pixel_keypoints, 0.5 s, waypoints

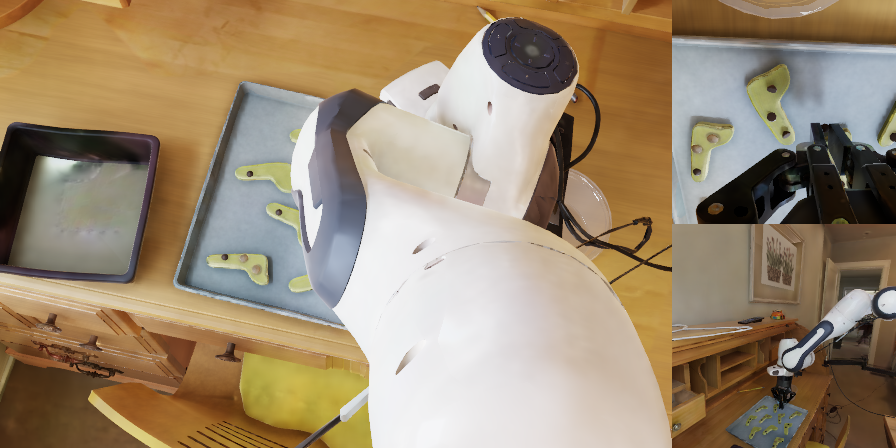R 85 2 866, -14 33 93, -18 92 -35, 6. Camera 843, 0 -36 -93

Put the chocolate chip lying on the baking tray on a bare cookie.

R470512467461555470457582472
